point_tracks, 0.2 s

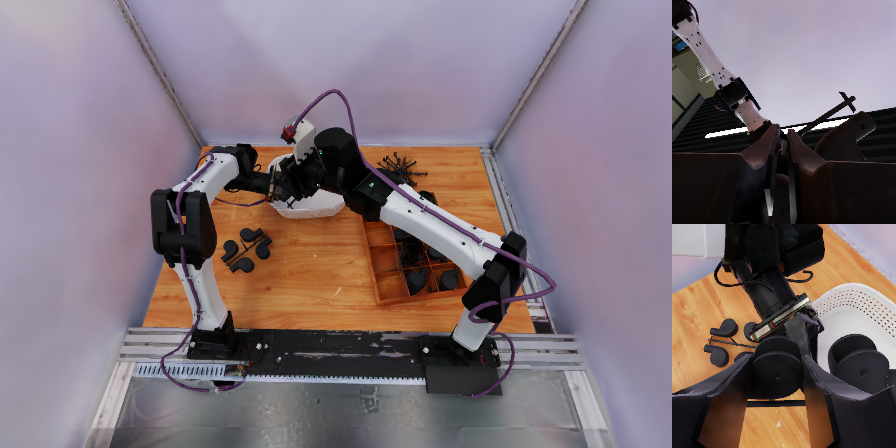R -109 -108 684, -78 -28 56, 57 -69 44, 40. L -87 -94 759, 98 17 10, 16 -98 11, 4. Camera 853, -2 -51 -86
0: (328.7, 188.7, 0.617)
1: (280.9, 185.9, 0.671)
2: (297.3, 169.8, 0.697)
10: (255.6, 179.0, 0.748)
11: (303.1, 183.4, 0.761)
12: (301.4, 192.3, 0.758)

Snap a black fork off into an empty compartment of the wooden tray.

0: (309.5, 176.5, 0.582)
1: (266.6, 168.3, 0.644)
2: (272.6, 162.8, 0.652)
10: (255.3, 179.0, 0.748)
11: (302.6, 184.4, 0.762)
12: (301.2, 191.9, 0.760)
